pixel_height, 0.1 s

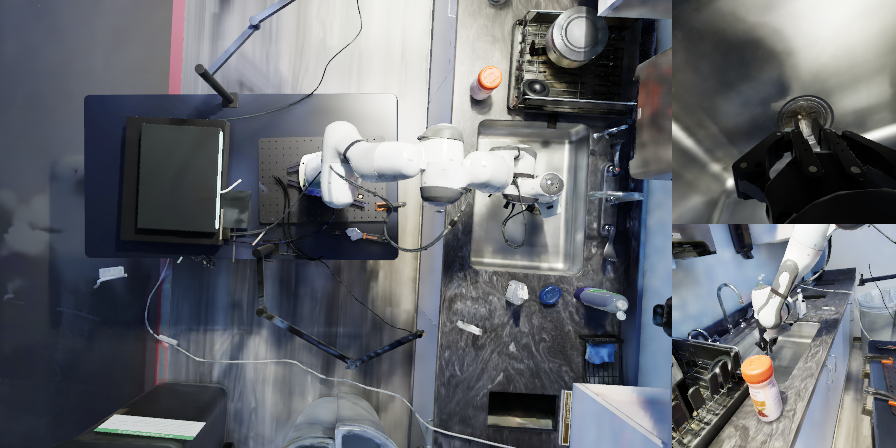R 626 2080 108, 14 99 -5, 45 -1 89, 23. Camera 2157, -4 100 1, 100 4 0

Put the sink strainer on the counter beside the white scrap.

R540198043497498498499
